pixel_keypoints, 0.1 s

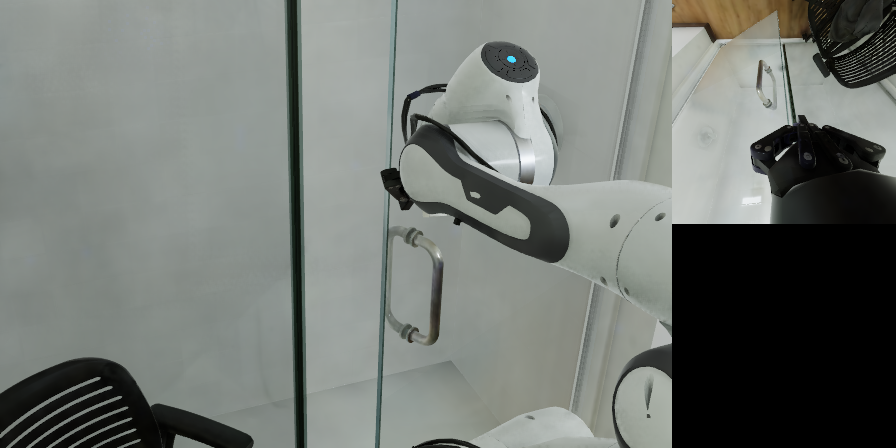R 103 -34 1228, -27 44 86, -93 9 -34, 1. Camera 1183, 0 -87 -49

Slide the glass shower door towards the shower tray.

R621395526597448526587449528
